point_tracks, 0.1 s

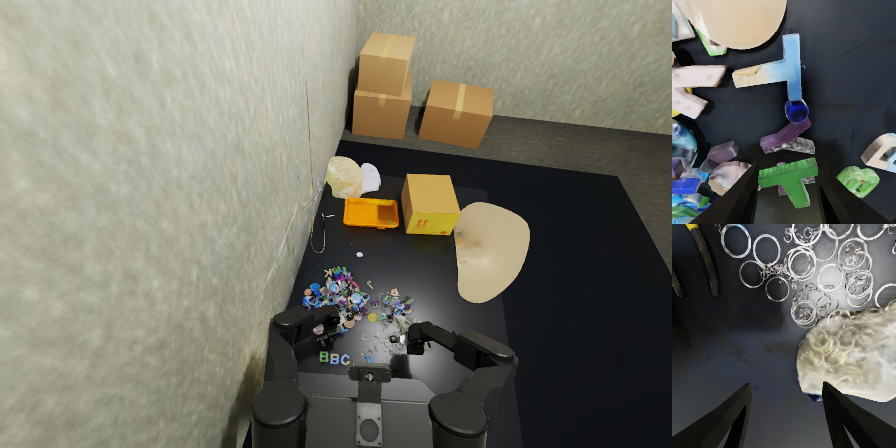R 339 543 1310, 8 63 77, 6 -78 62, 53. L -22 514 1409, -4 69 72, 35 68 -64, 40. Camera 1472, 0 -62 -79
0: (416.0, 337.7, 1.217)
1: (413.4, 355.3, 1.287)
2: (411.7, 338.2, 1.332)
10: (332.0, 320.2, 1.323)
11: (333.6, 337.6, 1.390)
12: (329.3, 326.0, 1.428)

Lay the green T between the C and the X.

0: (416.0, 337.7, 1.217)
1: (413.4, 355.3, 1.287)
2: (411.7, 338.2, 1.333)
10: (337.1, 323.6, 1.318)
11: (340.2, 340.9, 1.383)
12: (334.6, 331.4, 1.418)
